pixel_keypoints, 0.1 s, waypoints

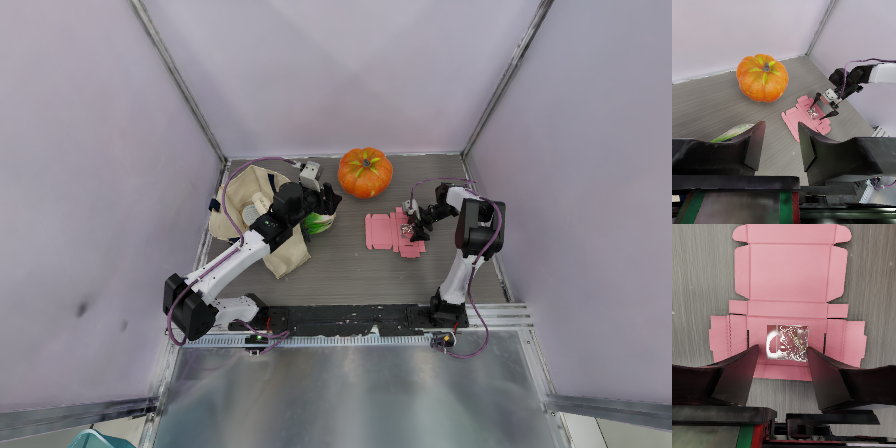R 298 25 1049, -67 39 63, -1 -85 52, 76. L -14 -92 822, 59 -57 57, 80 33 -50, 54. Camera 951, -3 -50 -87

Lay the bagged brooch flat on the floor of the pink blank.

R604486485578523484573488490 L483491505515461504499452497
